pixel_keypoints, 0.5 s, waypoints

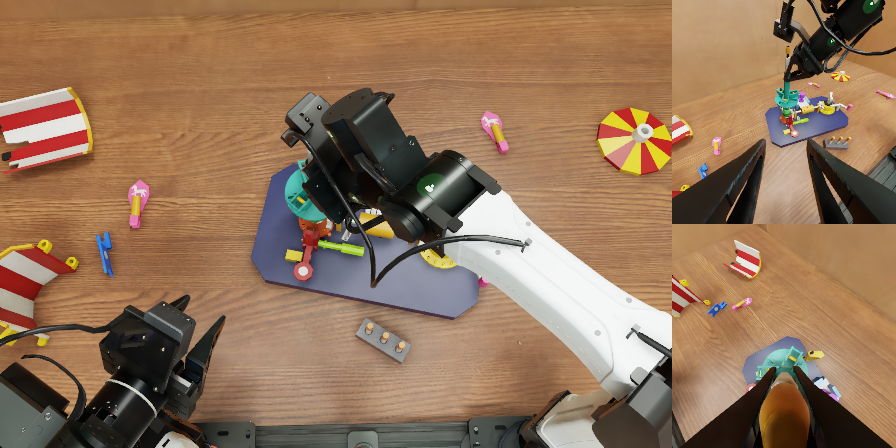R -27 -71 721, -50 -17 85, 66 -71 24, 18. L -146 99 609, 43 -62 65, 87 47 -14, 43. Camera 886, 0 -33 -94

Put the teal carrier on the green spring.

R528436517465446514492403519 L289777500391661499338615500
